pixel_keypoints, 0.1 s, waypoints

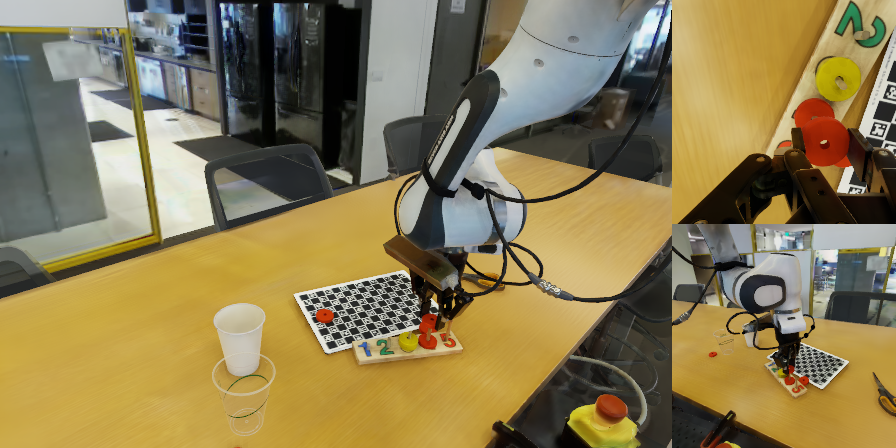R 187 183 846, -7 89 45, -59 -40 70, 37. Camera 593, 4 -90 -42

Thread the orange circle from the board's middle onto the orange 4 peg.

R607566504600647521592638490
